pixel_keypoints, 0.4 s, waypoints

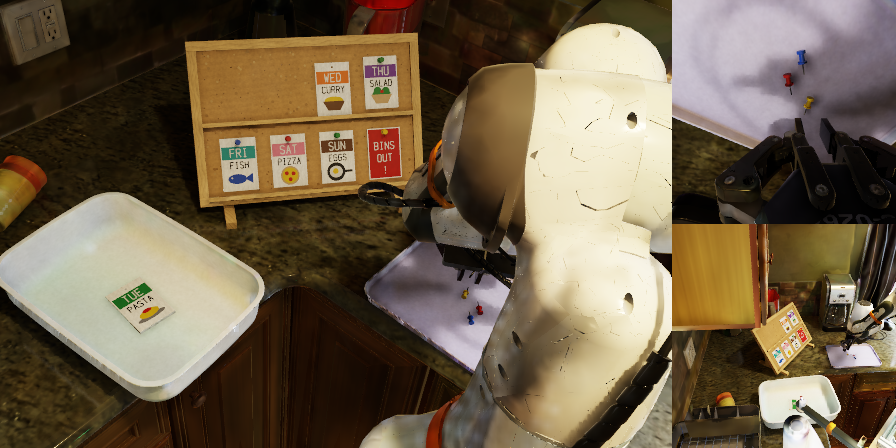R 214 79 1104, -4 59 80, -98 -18 8, 21. Camera 837, 8 -73 -68

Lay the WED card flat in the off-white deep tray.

R615410476624474489574467485
